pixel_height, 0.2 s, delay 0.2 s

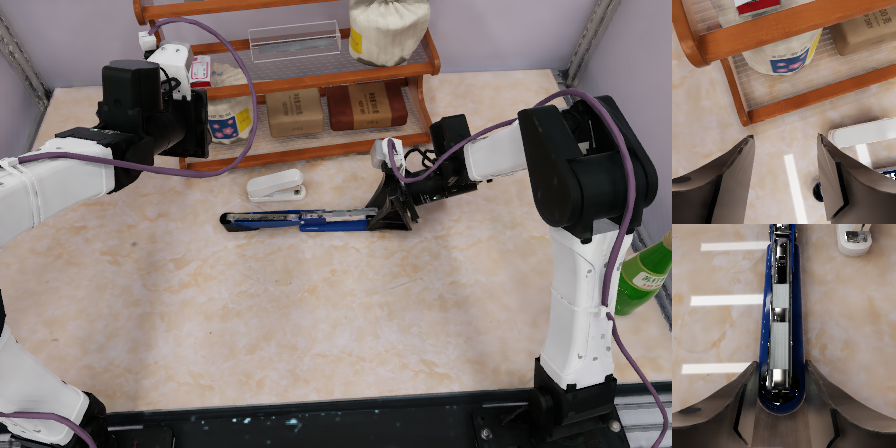R 59 723 505, -92 39 -4, -3 3 100, 36. L -233 581 568, 12 51 85, 99 0 -14, 51. Camera 745, 0 83 56, 100 0 0

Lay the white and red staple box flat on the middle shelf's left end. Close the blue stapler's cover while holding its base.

R370215022500500500492 L205151160509579491501
